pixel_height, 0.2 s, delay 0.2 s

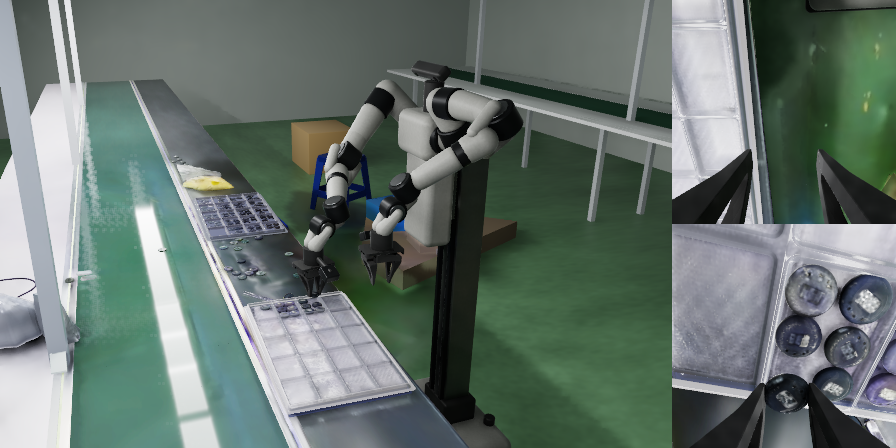R -61 783 1593, 0 100 0, -86 0 -50, 27. L 115 697 1491, 0 100 0, 95 0 31, 41. Camera 828, 0 34 94, 100 0 0

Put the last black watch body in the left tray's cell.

R314293042500500499493 L381279131500500500501
